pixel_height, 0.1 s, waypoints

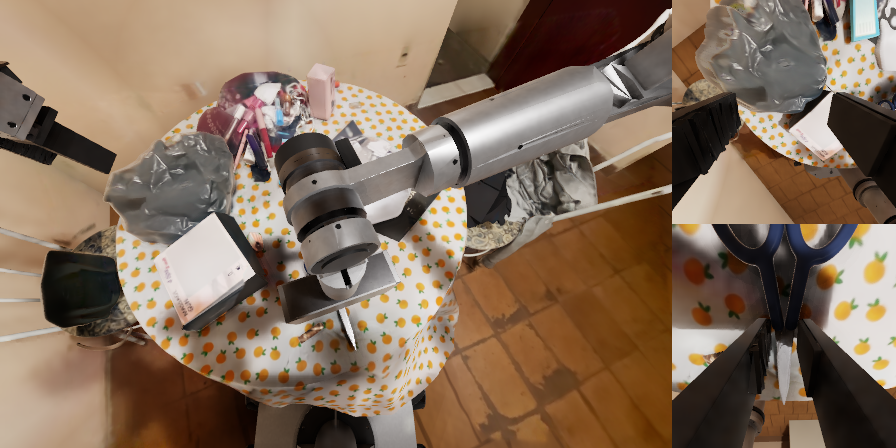R 6 440 44, 1 100 -1, 95 0 32, 22. L -333 226 195, 4 98 20, 98 -1 -17, 72. Base. Head 0 66. Camera 472, 0 91 41, 100 0 0

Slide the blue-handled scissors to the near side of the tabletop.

R339303031500500500494 L070155245500500500500 B500500500 E500497
